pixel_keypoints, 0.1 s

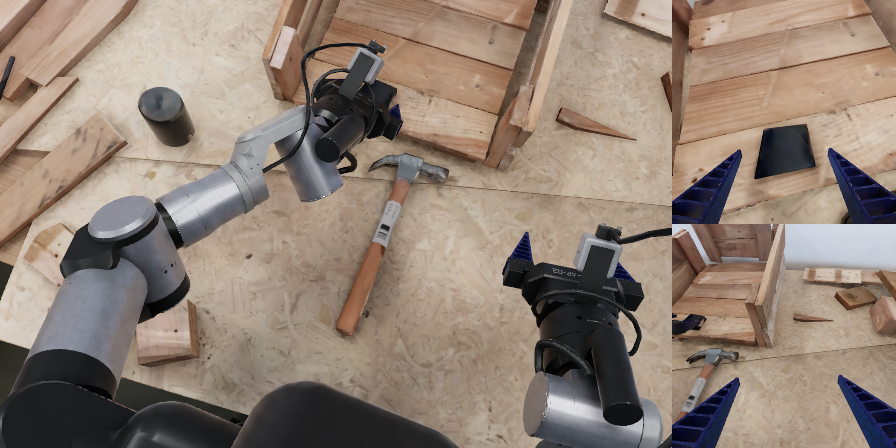R 310 29 889, 17 -65 74, 98 19 -5, 103. L 63 -221 1122, 40 -47 79, 85 50 -13, 89. Camera 1120, 0 -25 -97

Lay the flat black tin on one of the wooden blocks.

L510345505566332505509284505
